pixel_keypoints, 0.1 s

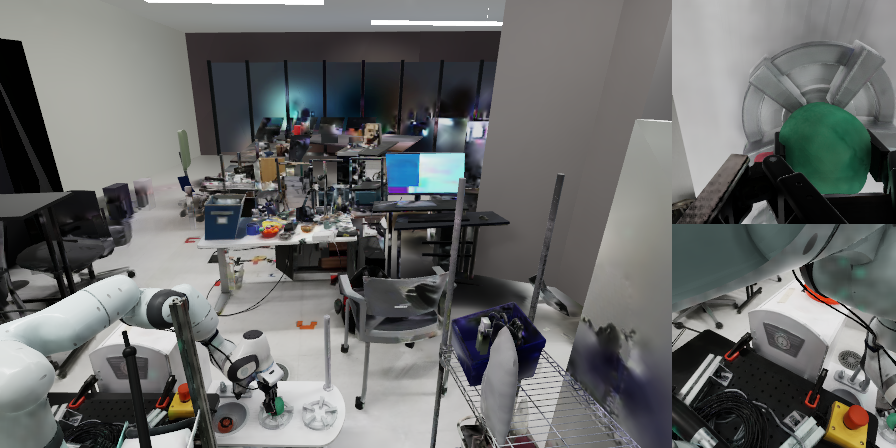R -236 706 1374, 17 92 34, -5 -34 94, 58. Camera 799, 0 -94 -34

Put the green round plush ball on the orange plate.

R432737500439778514440766487
